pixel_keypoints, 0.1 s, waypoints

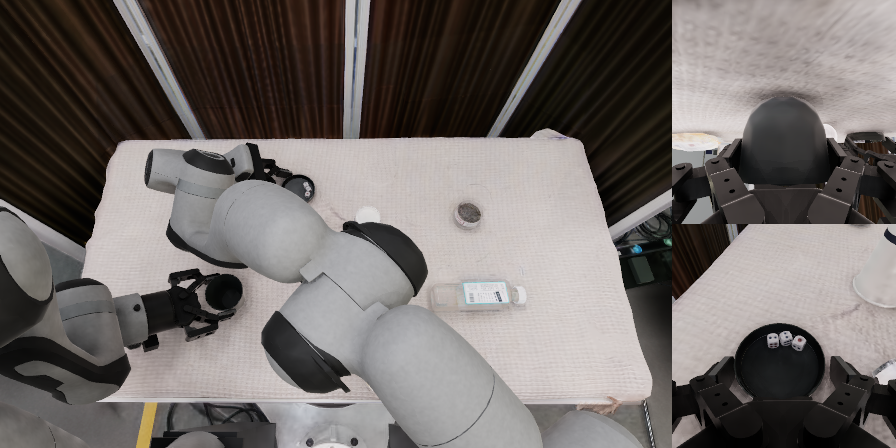R -101 -79 977, 74 7 67, 28 87 -41, 85. L -230 147 845, 80 -14 59, -42 -83 37, 69. Camera 879, 1 -41 -91

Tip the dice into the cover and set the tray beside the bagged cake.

R416439503455423502466474507 L330627511386589501394621518
